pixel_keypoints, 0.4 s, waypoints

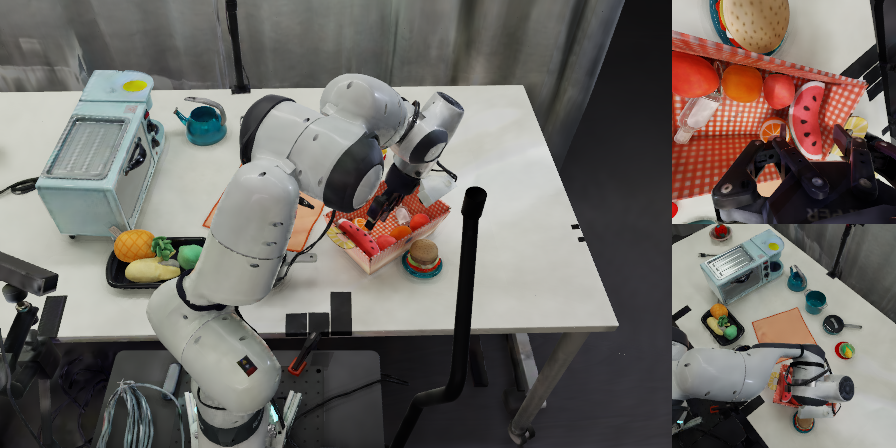R 94 -5 1385, -41 72 56, -53 31 -79, 62. Camera 1157, 0 -65 -76

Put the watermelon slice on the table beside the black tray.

R551470528537515528519533525
